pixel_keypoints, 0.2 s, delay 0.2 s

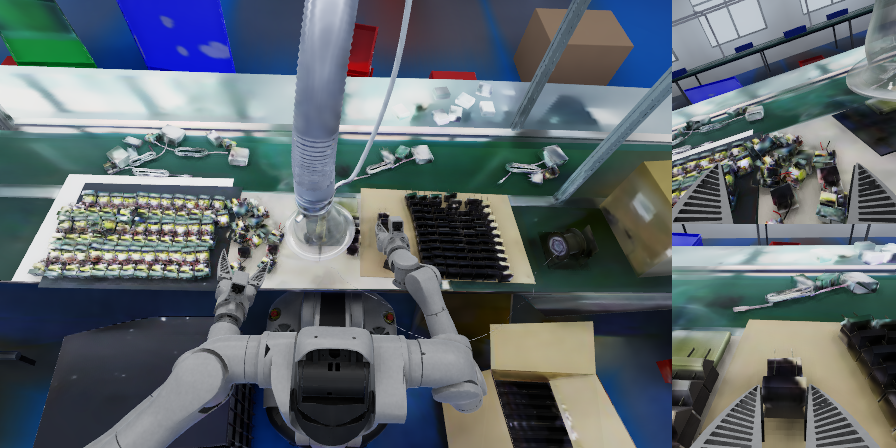R 178 3 1436, -5 -38 92, 100 -3 4, 42. L -269 104 1190, 0 -58 81, 94 28 20, 119. Camera 1245, 2 -54 -84

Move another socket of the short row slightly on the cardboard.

R555527509539507508560506508
